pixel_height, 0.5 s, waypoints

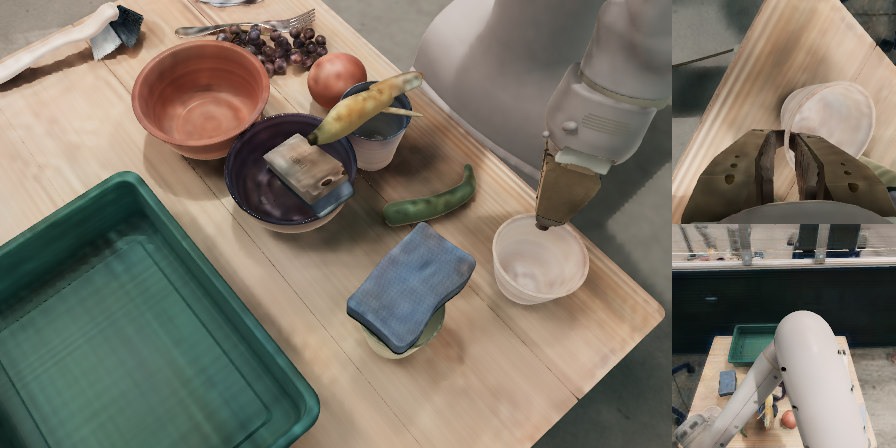R 220 541 284, -13 91 -39, -29 -41 -87, 14. Camera 597, 0 89 46, 100 0 0

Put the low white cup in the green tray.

R545220056500500500489
